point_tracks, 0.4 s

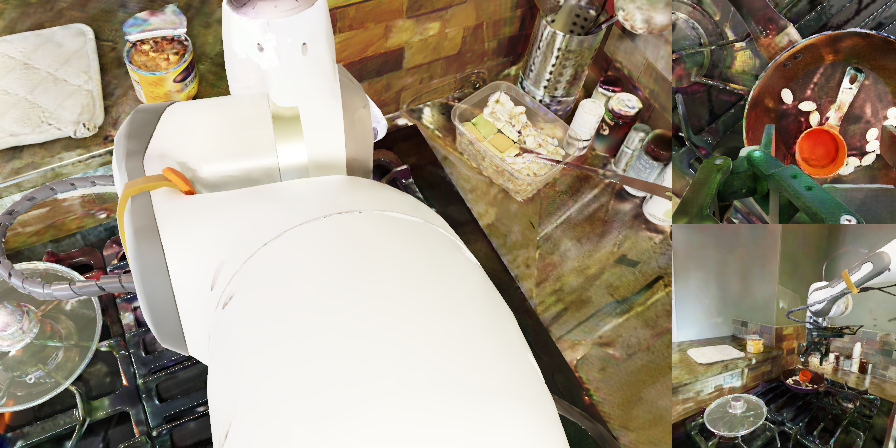R -40 30 763, 2 56 83, -96 -21 16, 78. Camera 815, 0 -55 -83
0: (292.9, 185.5, 0.664)
1: (342.6, 260.3, 0.755)
2: (259.1, 241.4, 0.771)

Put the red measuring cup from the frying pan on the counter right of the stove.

0: (302.1, 167.0, 0.713)
1: (345.4, 241.0, 0.804)
2: (268.3, 219.0, 0.822)
